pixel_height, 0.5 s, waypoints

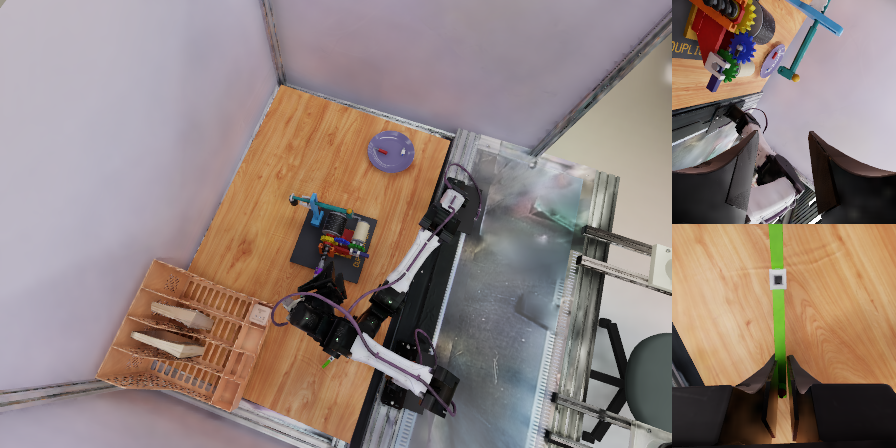R 37 1287 22, -54 66 -52, -70 -1 72, 9. L -7 1088 203, -6 53 85, -42 -78 46, 47. Camera 1349, 0 95 30, 100 0 0

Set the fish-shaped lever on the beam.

R348342063500500500491 L343269241501513450500
